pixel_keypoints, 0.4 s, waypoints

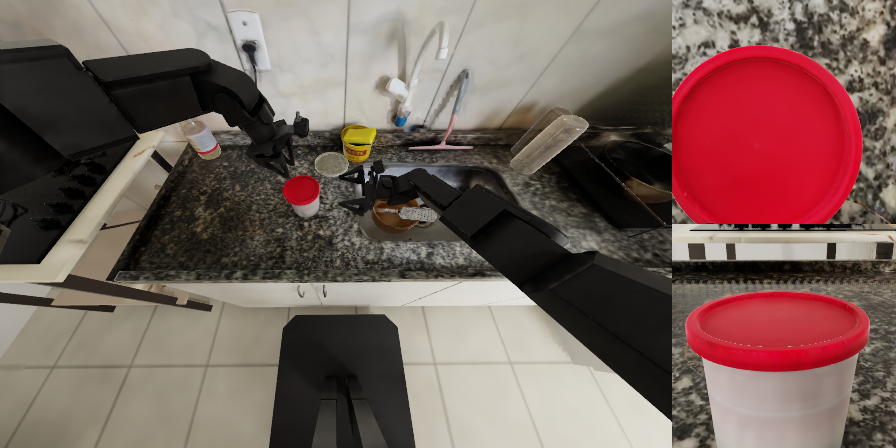R 20 -101 558, -100 -1 0, 1 -86 50, 100. L -121 -141 470, 34 52 78, -18 85 -49, 39. Base. Camera 520, 0 -50 -87

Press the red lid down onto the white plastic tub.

R547450500507476496506426504 L419348494447430491456402499 B500500500
